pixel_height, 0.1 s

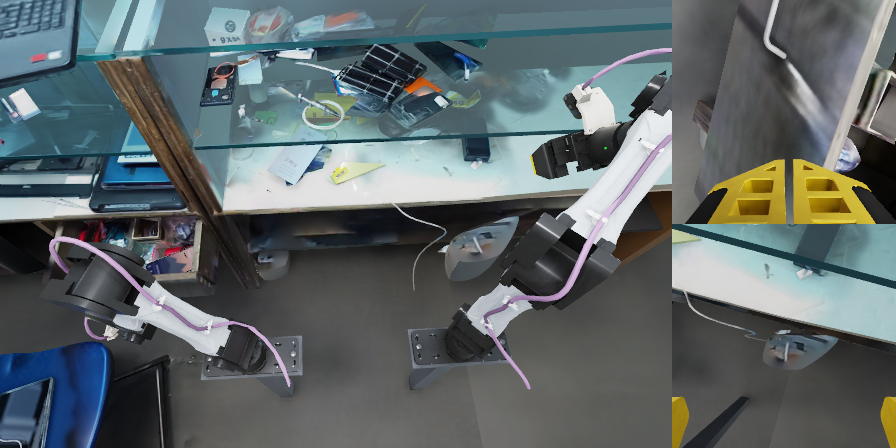R 396 558 451, -18 84 51, 95 0 32, 93. L -485 935 330, -33 71 62, -36 -71 61, 0. Camera 1261, -2 87 49, 100 2 0

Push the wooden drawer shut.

R563154703500500500500 L154283306516501511500
